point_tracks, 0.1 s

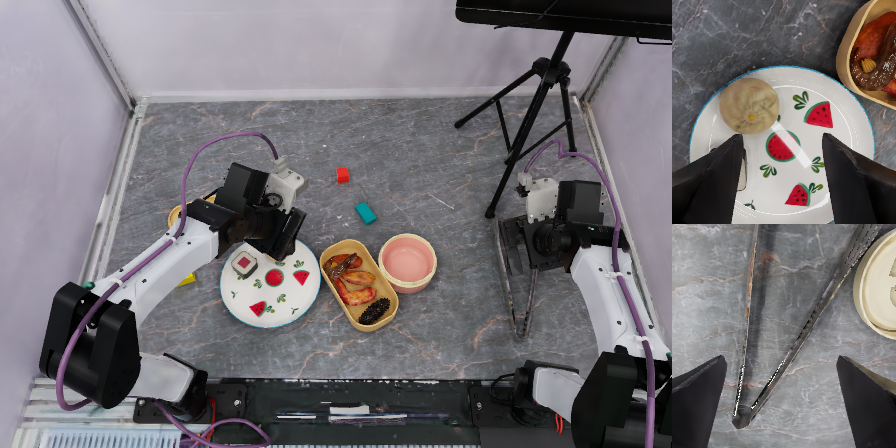R 370 62 954, -2 0 100, 97 -23 2, 84. L -107 31 982, 42 3 91, 79 49 -38, 56. Camera 969, -3 -49 -87
0: (561.5, 262.0, 0.834)
1: (505.3, 263.3, 0.953)
2: (558.6, 250.7, 0.955)
10: (244.8, 239.9, 0.873)
11: (295.6, 249.7, 0.968)
12: (266.3, 230.1, 0.997)

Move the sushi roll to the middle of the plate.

0: (561.5, 261.9, 0.834)
1: (505.3, 263.2, 0.953)
2: (558.6, 250.7, 0.955)
10: (224.2, 243.5, 0.871)
11: (274.7, 257.4, 0.967)
12: (246.3, 236.3, 0.995)
